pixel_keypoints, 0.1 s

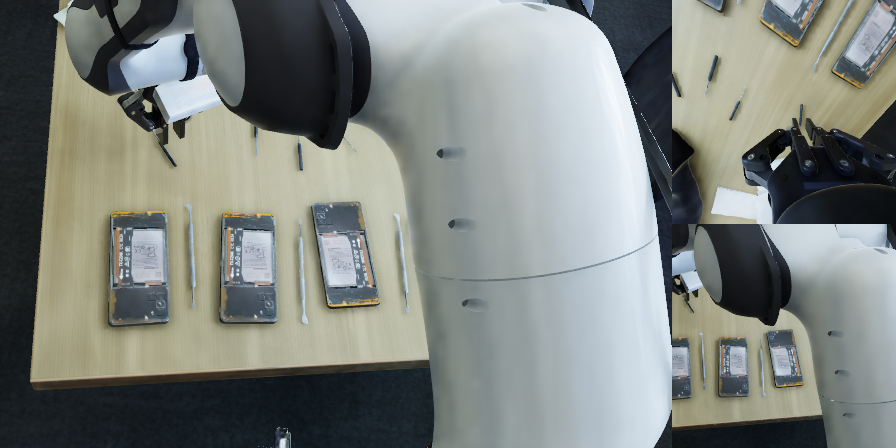R -220 -124 1014, -19 54 82, -80 40 -44, 20. Camera 850, 19 -54 -82

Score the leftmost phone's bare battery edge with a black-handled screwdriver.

R336278505349363505320381503
